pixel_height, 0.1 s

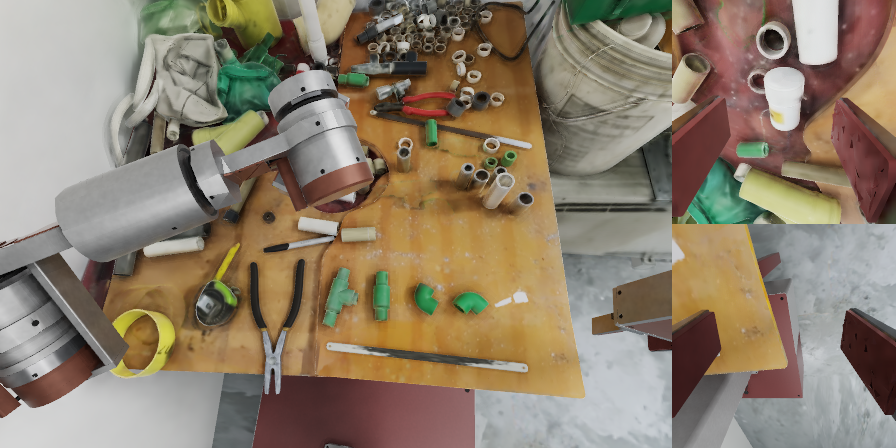R 309 506 16, -16 98 -7, 95 14 -28, 63. L -116 519 308, -17 93 32, -47 21 -86, 50. Camera 589, -14 93 35, 99 15 0

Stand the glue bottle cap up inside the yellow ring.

R630334083 L316169029499501499499
